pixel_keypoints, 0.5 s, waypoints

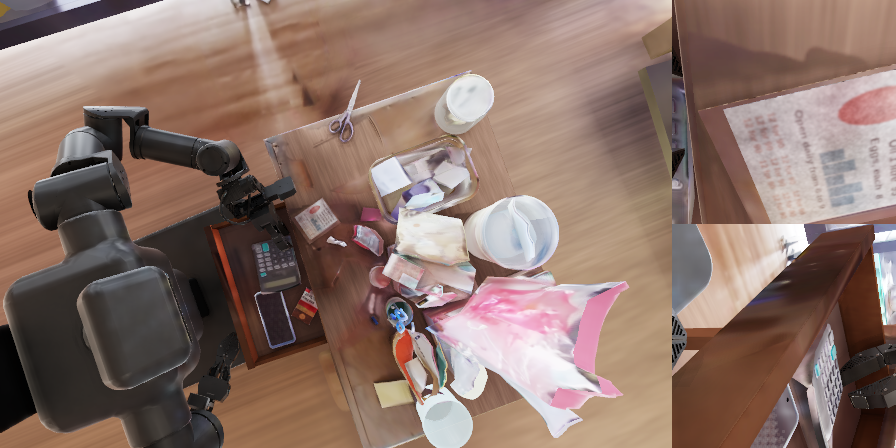R -301 332 1258, 24 -84 48, 96 27 -1, 0. L -146 46 1242, 31 51 80, 26 76 -59, 46. Camera 1177, 0 -4 -100

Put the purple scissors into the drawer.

R383731500 L421469421445521426439490432
